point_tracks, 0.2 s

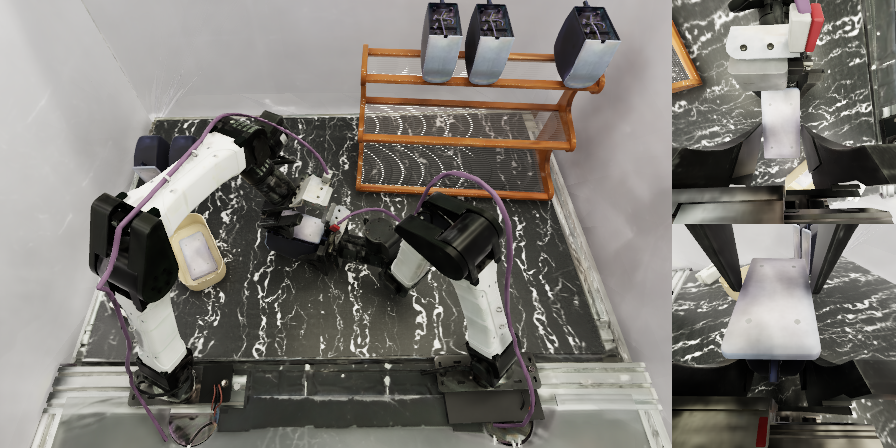R -64 48 906, -94 -21 26, 31 -81 49, 61. L -82 -6 829, 56 57 60, -31 82 -48, 59. Camera 849, -2 -51 -86
0: (357.9, 256.6, 0.875)
1: (301.9, 259.8, 0.887)
2: (314.2, 230.4, 0.926)
10: (258.6, 185.5, 0.756)
11: (290.2, 236.9, 0.810)
12: (303.7, 206.2, 0.848)

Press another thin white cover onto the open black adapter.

0: (358.0, 256.6, 0.875)
1: (303.6, 255.9, 0.892)
2: (312.6, 234.1, 0.921)
10: (259.4, 187.0, 0.765)
11: (291.0, 234.6, 0.824)
12: (300.7, 211.8, 0.854)
